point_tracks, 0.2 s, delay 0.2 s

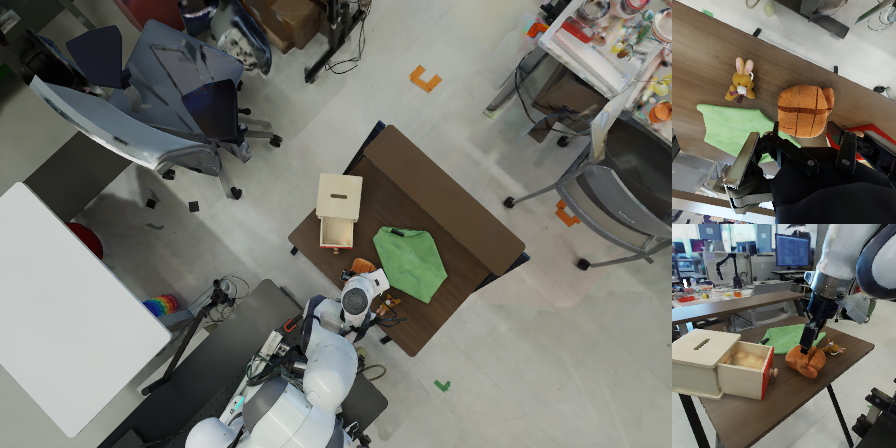R 98 186 1428, 14 -5 99, -92 -36 11, 84. Camera 1517, 0 -12 -99
0: (361.4, 284.5, 1.310)
1: (378.3, 283.4, 1.422)
2: (350.4, 272.1, 1.434)

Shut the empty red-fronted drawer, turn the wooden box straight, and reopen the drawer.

0: (360.8, 284.4, 1.308)
1: (378.3, 283.9, 1.420)
2: (349.1, 272.0, 1.433)
